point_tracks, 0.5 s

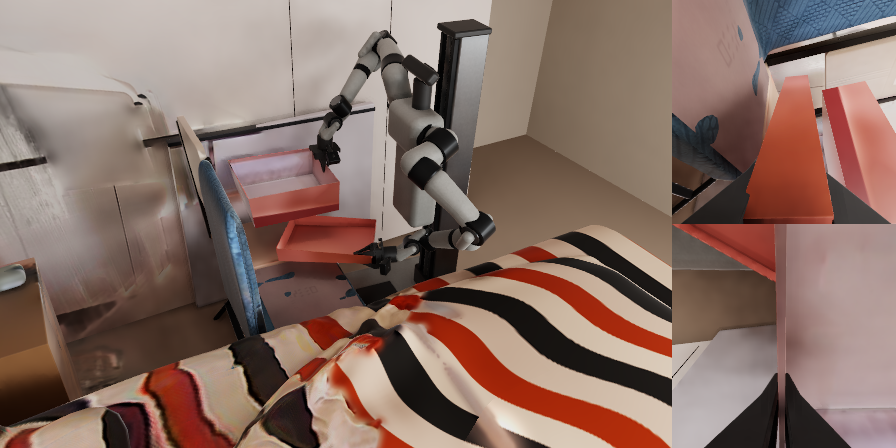R -43 -204 2204, -3 83 56, -94 17 -31, 3. L 71 112 2017, -100 8 4, -8 -91 -40, 23. Camera 1320, 0 -83 -56
0: (325.0, 139.8, 2.138)
1: (327.3, 168.7, 2.208)
2: (321.3, 169.6, 2.201)
10: (392.3, 254.3, 2.013)
11: (356.5, 251.3, 2.009)
12: (357.4, 262.7, 2.026)

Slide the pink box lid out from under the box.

0: (324.6, 139.8, 2.136)
1: (326.2, 168.9, 2.205)
2: (321.1, 169.7, 2.198)
10: (383.9, 253.6, 2.104)
11: (350.3, 256.1, 2.090)
12: (350.6, 260.8, 2.101)
